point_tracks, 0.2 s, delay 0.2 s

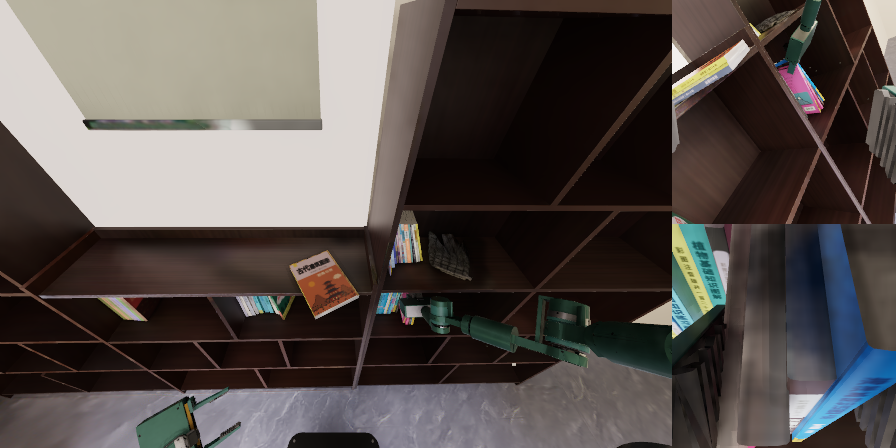R 335 316 992, 6 1 100, 100 -6 -6, 37. L -263 456 560, 84 -31 44, 44 87 -23, 76. Base. Camera 1116, 1 -75 -66
0: (422.0, 306.7, 0.872)
1: (406.5, 297.2, 0.994)
2: (419.8, 296.6, 0.991)
10: (172.1, 446.1, 0.507)
11: (235.5, 430.8, 0.549)
12: (222.5, 389.6, 0.571)
base: (0.000, 0.000, 0.000)

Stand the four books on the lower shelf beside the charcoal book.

0: (421.1, 307.1, 0.875)
1: (410.2, 297.4, 0.995)
2: (414.9, 297.2, 0.994)
10: (172.1, 446.1, 0.507)
11: (235.5, 430.6, 0.549)
12: (222.6, 389.9, 0.571)
base: (0.000, 0.000, -0.001)
